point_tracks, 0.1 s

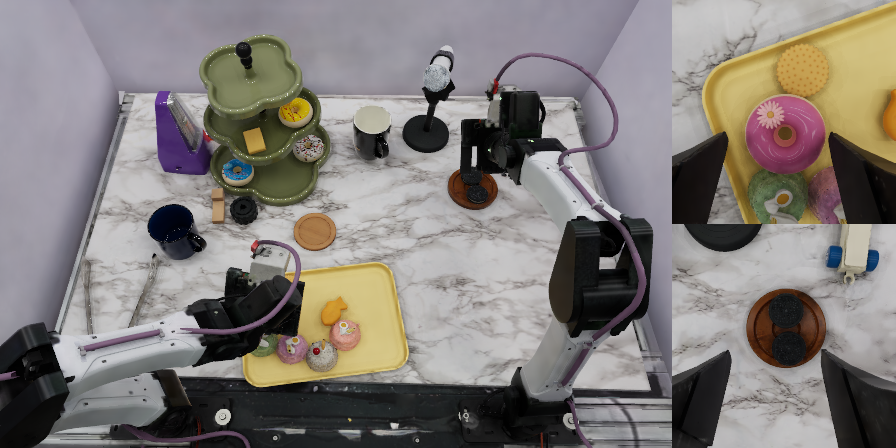R 295 -129 1035, -3 -25 97, 100 -4 2, 74. L -126 152 964, 11 -26 96, 98 18 -7, 84. Camera 955, 0 -51 -86
0: (503.5, 168.7, 0.919)
1: (459.5, 160.8, 1.034)
2: (506.0, 159.2, 1.036)
10: (251.8, 335.2, 0.850)
11: (296.0, 310.4, 0.961)
12: (242.3, 299.8, 0.968)

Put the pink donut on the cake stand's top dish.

0: (503.5, 168.7, 0.919)
1: (459.4, 160.9, 1.033)
2: (505.9, 159.2, 1.036)
10: (254.1, 335.8, 0.859)
11: (299.7, 310.0, 0.968)
12: (246.1, 299.6, 0.978)
